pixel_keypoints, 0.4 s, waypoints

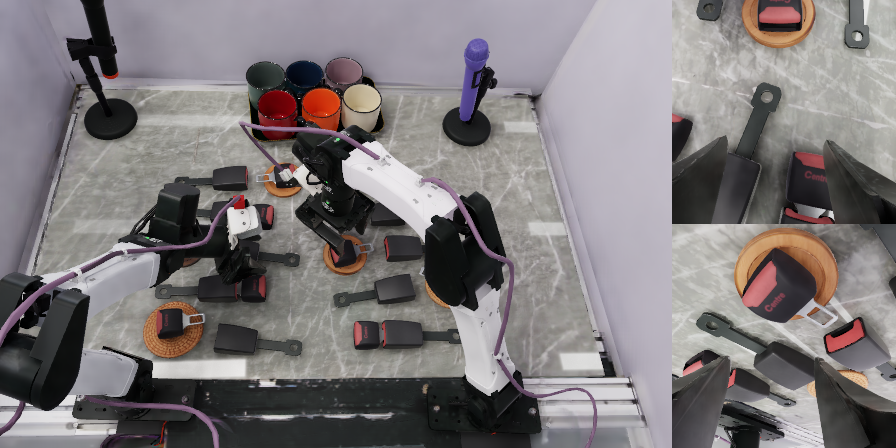R 20 25 982, -7 48 87, 64 -65 42, 62. L -144 51 957, 84 5 53, 24 85 -46, 69. Camera 963, 6 -49 -87

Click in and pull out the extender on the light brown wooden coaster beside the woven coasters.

R553477497519537498535489499 L360537500428573498419508502
